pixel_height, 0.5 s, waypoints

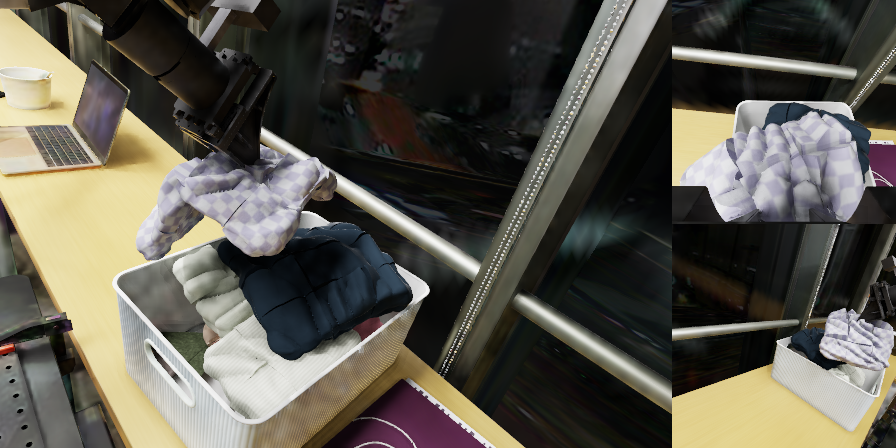R -73 213 493, 60 60 54, 72 -10 -69, 35. Camera 551, 10 48 87, 98 -21 0

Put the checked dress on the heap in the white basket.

R271204311493519509465
